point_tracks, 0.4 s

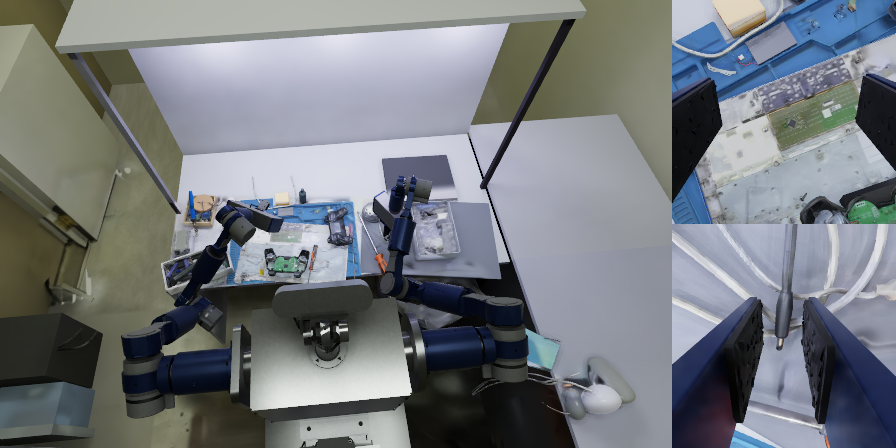R 186 41 1397, 2 50 86, 60 69 -41, 19. L -215 -21 1323, 23 1 97, 91 36 -22, 70. Camera 1258, -1 -50 -86
0: (393.0, 218.2, 1.293)
1: (385.6, 231.9, 1.405)
2: (393.0, 239.8, 1.389)
10: (255.4, 216.6, 1.206)
11: (282.7, 222.5, 1.313)
12: (259.0, 212.8, 1.332)

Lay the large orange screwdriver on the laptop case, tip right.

0: (393.6, 216.0, 1.278)
1: (385.9, 230.2, 1.390)
2: (393.7, 238.2, 1.373)
10: (255.4, 216.6, 1.206)
11: (282.7, 222.6, 1.313)
12: (259.0, 212.7, 1.332)
